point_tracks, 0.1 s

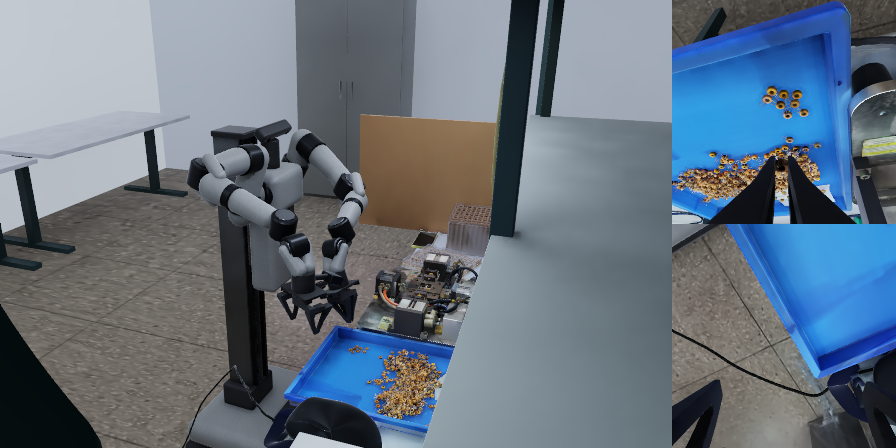R -76 237 1425, 0 94 34, 65 26 -72, 89. L 35 254 1595, 29 95 11, 60 -27 75, 8. Base. Camera 881, 0 -94 -34
0: (303.3, 277.0, 1.384)
1: (291.1, 313.9, 1.464)
2: (318.5, 331.0, 1.386)
10: (335.8, 276.2, 1.582)
11: (351.8, 316.0, 1.605)
12: (345.8, 320.1, 1.584)
base: (0.000, 0.000, 0.000)

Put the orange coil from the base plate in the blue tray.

0: (303.3, 277.0, 1.384)
1: (290.9, 313.8, 1.465)
2: (318.7, 331.1, 1.386)
10: (335.9, 276.2, 1.582)
11: (351.0, 316.6, 1.602)
12: (346.6, 319.5, 1.587)
base: (0.008, 0.005, -0.020)
